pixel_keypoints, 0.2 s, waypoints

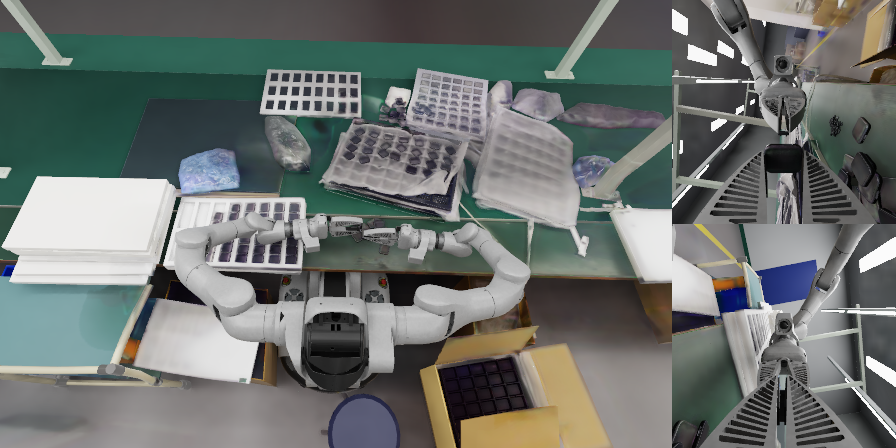R 114 39 1287, -99 -10 7, 1 -61 -79, 7. L 81 6 1312, 100 -7 7, -2 62 79, 43. Camera 1311, 1 -47 -88

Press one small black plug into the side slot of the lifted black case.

R562523503530520499529516506 L490506500521509497522495503
